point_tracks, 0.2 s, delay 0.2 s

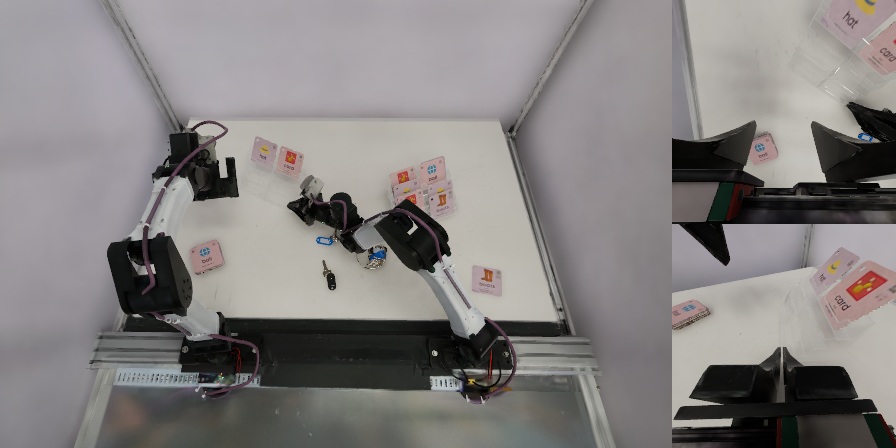R -132 -56 1076, -88 -38 29, 47 -77 42, 0. L -317 -82 988, 2 -8 100, 99 -11 -3, 90. Camera 941, -1 -50 -87
0: (326.9, 220.1, 1.042)
1: (289.5, 207.4, 1.072)
2: (293.0, 202.3, 1.081)
10: (201.1, 193.2, 0.868)
11: (238.5, 191.3, 0.986)
12: (198.4, 195.7, 0.990)

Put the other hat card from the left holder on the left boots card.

0: (326.4, 223.5, 1.049)
1: (289.4, 212.1, 1.083)
2: (292.8, 207.0, 1.092)
10: (223.7, 159.0, 0.914)
11: (265.6, 152.7, 1.008)
12: (229.9, 143.8, 1.029)
